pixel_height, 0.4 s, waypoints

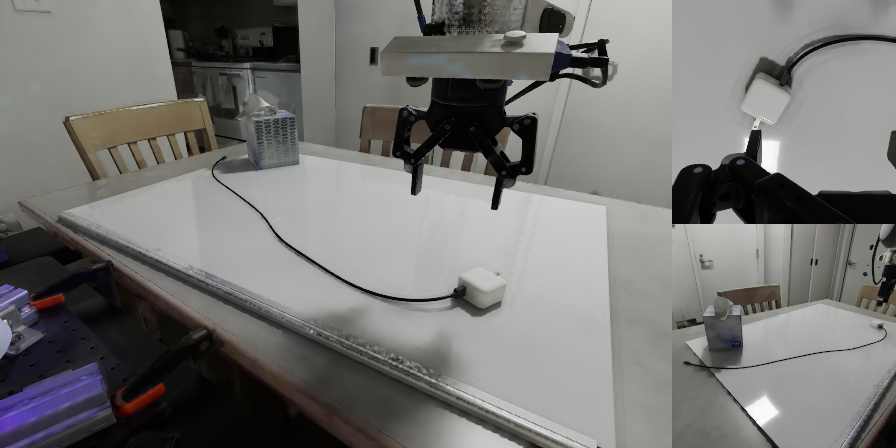R 138 171 411, 1 100 0, -86 1 51, 88. Camera 302, 0 44 90, 100 1 0

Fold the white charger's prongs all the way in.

R482223101500495501500
